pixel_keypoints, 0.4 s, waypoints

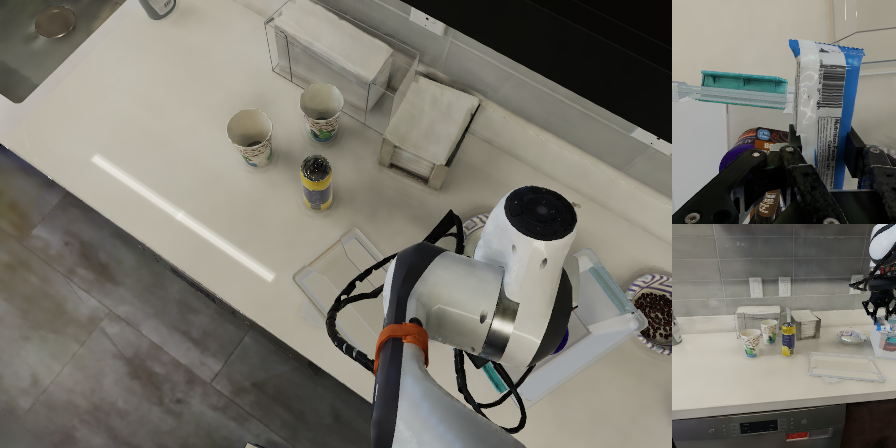R 231 142 791, 9 45 89, -52 -73 43, 35. Camera 959, 1 -33 -94

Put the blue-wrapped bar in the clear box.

R750617490732669494722652477
